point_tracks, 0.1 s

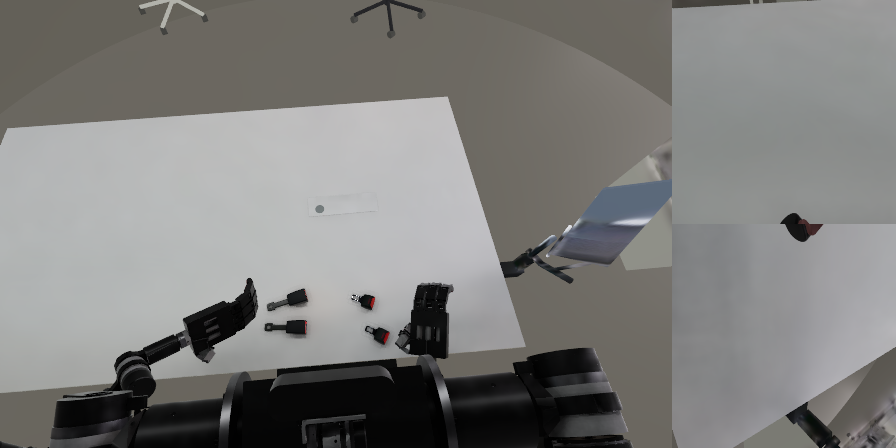R 291 300 1249, -47 -43 77, 79 -59 15, 91, tips -33 87 165, 8 184 206, 4 209 182, 5 229 152. L -400 310 1252, 23 50 84, -29 85 -43, 117, tips -34 -92 163, 54 -218 212, 49 -245 187, 46 -261 153. Camera 1438, -2 -42 -91
0: (448.5, 338.1, 1.157)
1: (410.6, 324.5, 1.241)
2: (435.7, 303.7, 1.257)
3: (-0.033, 0.087, 0.165)
4: (0.008, 0.184, 0.206)
5: (0.004, 0.209, 0.182)
6: (0.005, 0.229, 0.152)
10: (197.1, 305.2, 1.152)
11: (207.4, 336.8, 1.223)
12: (225.1, 297.4, 1.282)
13: (-0.034, -0.092, 0.163)
14: (0.054, -0.218, 0.212)
15: (0.049, -0.245, 0.187)
16: (0.046, -0.261, 0.153)

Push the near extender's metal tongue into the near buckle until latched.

0: (433.3, 345.3, 1.174)
1: (396.5, 337.6, 1.256)
2: (416.0, 313.9, 1.277)
3: (-0.032, 0.088, 0.164)
4: (0.000, 0.178, 0.201)
5: (-0.004, 0.203, 0.177)
6: (-0.003, 0.222, 0.148)
10: (209.8, 298.4, 1.173)
11: (214.7, 338.1, 1.205)
12: (237.3, 303.5, 1.293)
16: (0.047, -0.262, 0.153)
